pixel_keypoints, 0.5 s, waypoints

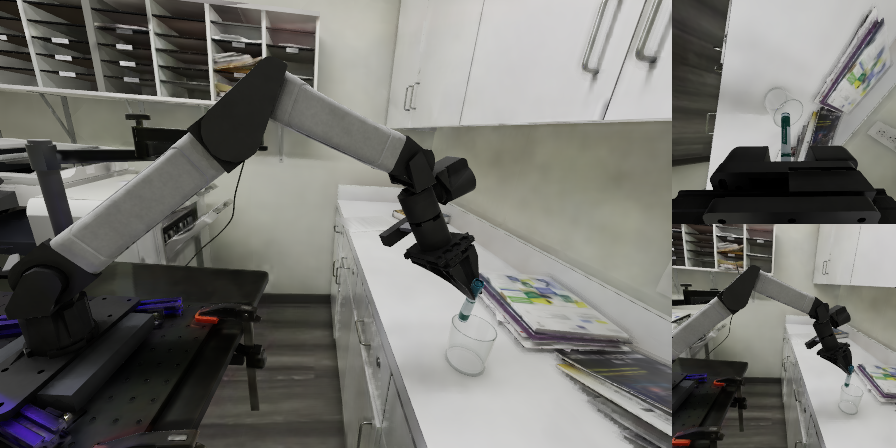R 231 113 456, 44 86 25, 80 -50 31, 13. Camera 431, 7 -94 -32

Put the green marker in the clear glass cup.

R613490538642588492648578491
